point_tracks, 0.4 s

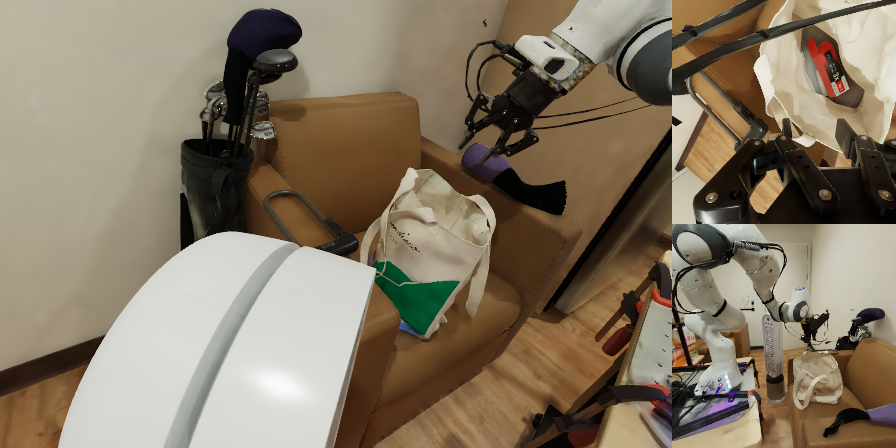R 272 -143 671, -49 62 61, 80 60 4, 47. Camera 486, 9 -80 -59
0: (523.3, 100.7, 0.598)
1: (459.9, 141.6, 0.670)
2: (486.4, 162.0, 0.672)

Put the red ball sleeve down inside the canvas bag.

done
